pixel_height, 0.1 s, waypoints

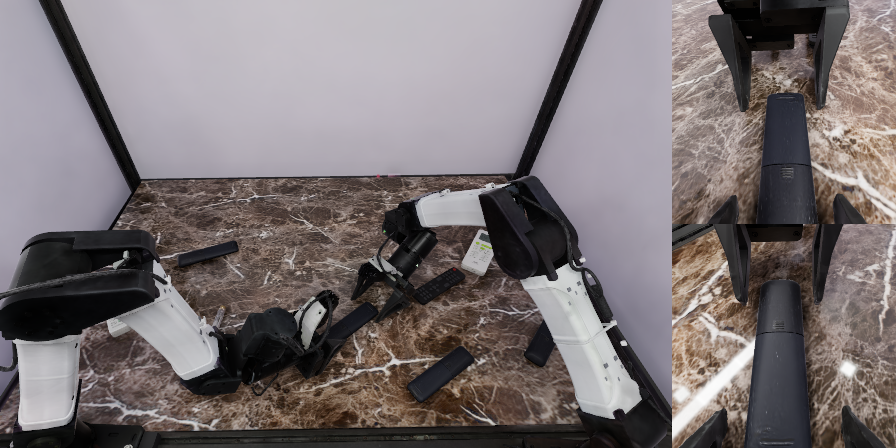R 63 647 451, -64 55 -54, -64 1 77, 67. L -13 639 385, 69 45 57, 64 1 -77, 57. Camera 663, 0 68 74, 100 1 0

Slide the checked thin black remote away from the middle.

R368307015500500500501 L331333023500500500480
